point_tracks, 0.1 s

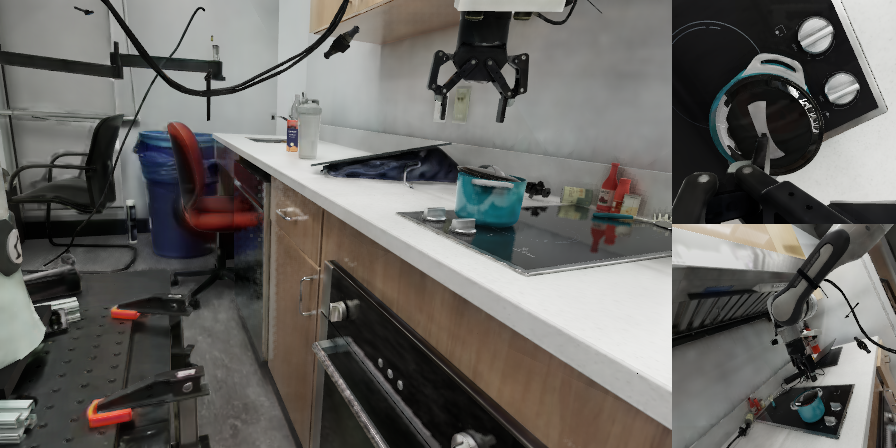R 220 -167 650, -4 95 31, -99 -7 8, 88. Camera 170, 6 -96 -27
0: (482.0, 42.0, 0.613)
1: (504.6, 123.7, 0.645)
2: (437.1, 120.4, 0.654)

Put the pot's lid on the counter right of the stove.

0: (501.6, 46.0, 0.624)
1: (520.3, 126.6, 0.660)
2: (456.6, 122.5, 0.654)
